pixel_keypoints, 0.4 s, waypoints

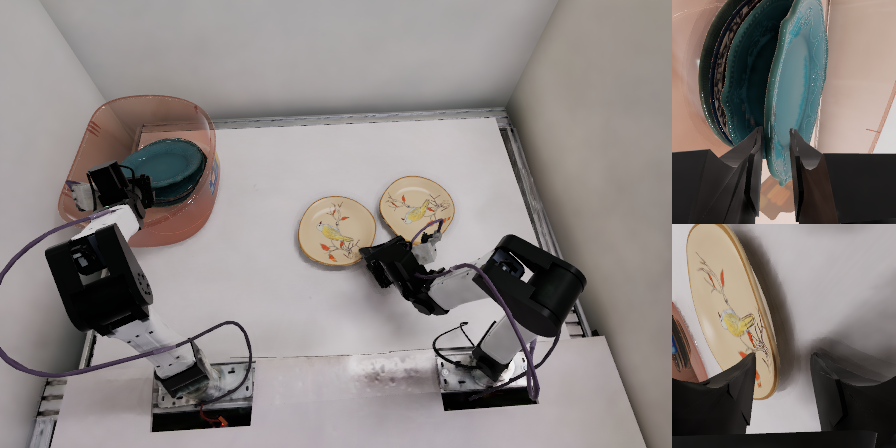R 83 82 997, -25 -37 89, 44 78 45, 43. L -470 -97 990, -38 -32 87, -3 -94 -35, 18. Camera 940, 0 -49 -87

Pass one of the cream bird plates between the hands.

R543576511522529511531553508 L315468529316457537317473527
